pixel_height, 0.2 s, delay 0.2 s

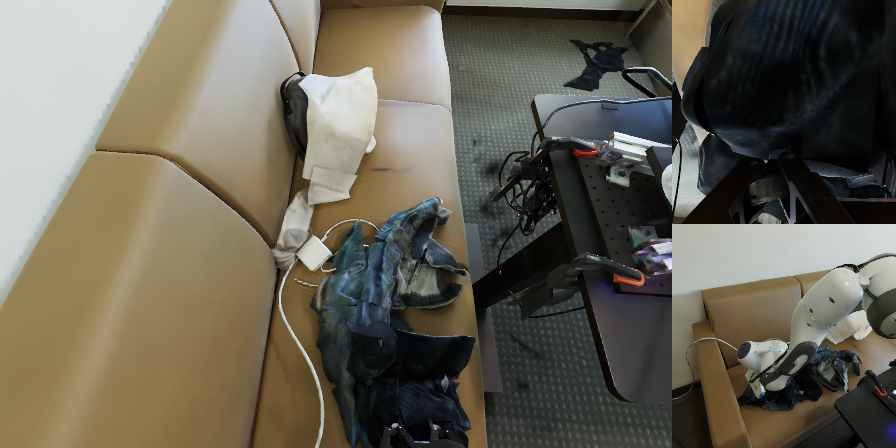R 136 670 -69, 5 87 49, -100 4 2, 49. Camera 789, -1 89 45, 100 1 0

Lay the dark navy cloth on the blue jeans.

R410422119500500500540
